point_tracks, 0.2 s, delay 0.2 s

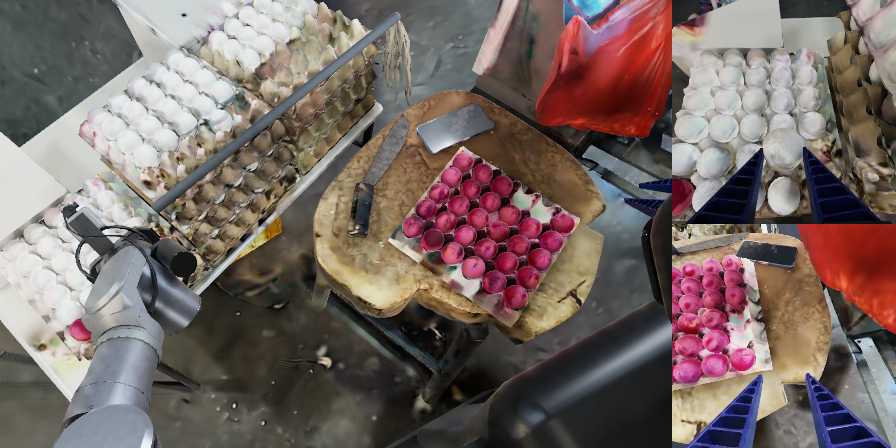R 545 -56 816, -47 -20 86, 75 -60 27, 44. L -396 41 822, -56 -20 80, 66 -69 30, 40. Camera 984, 0 -40 -91
0: (716.3, 203.6, 0.713)
1: (626.8, 203.3, 0.808)
2: (647.2, 182.6, 0.825)
10: (131.8, 264.3, 0.725)
11: (131.9, 235.1, 0.831)
12: (105.1, 258.3, 0.813)

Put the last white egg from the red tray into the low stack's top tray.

0: (716.3, 203.6, 0.713)
1: (626.9, 203.3, 0.808)
2: (647.2, 182.6, 0.825)
10: (135.7, 268.3, 0.738)
11: (134.0, 240.3, 0.843)
12: (110.4, 260.8, 0.827)
